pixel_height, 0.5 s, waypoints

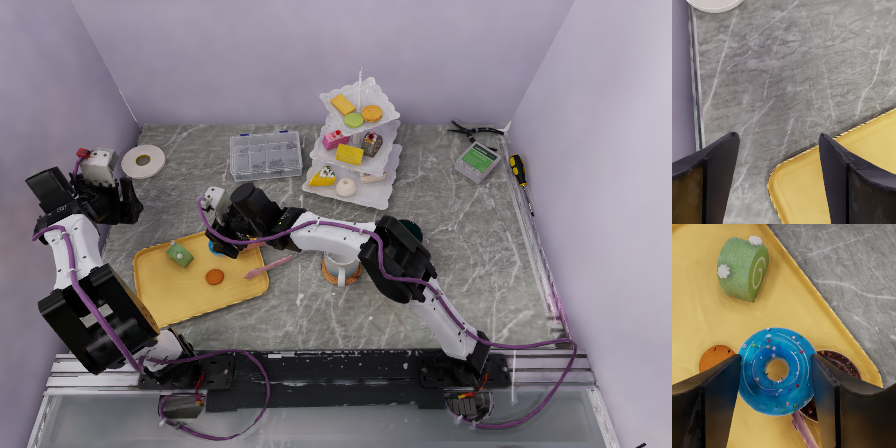R -259 860 472, -85 49 18, 23 4 97, 54. L -461 781 516, 8 58 81, 100 -1 -10, 60. Camera 944, 2 86 52, 100 -2 0

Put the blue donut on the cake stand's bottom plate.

R278206186511504521490 L126204163500500500501
